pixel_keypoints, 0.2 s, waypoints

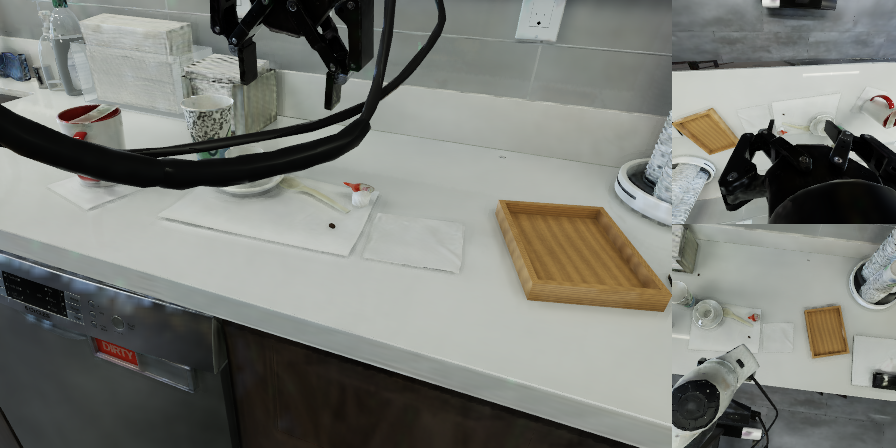R -45 -127 453, -6 72 69, -91 -33 27, 87. Camera 348, 2 -85 -52

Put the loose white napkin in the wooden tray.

R554230712585403679497370659
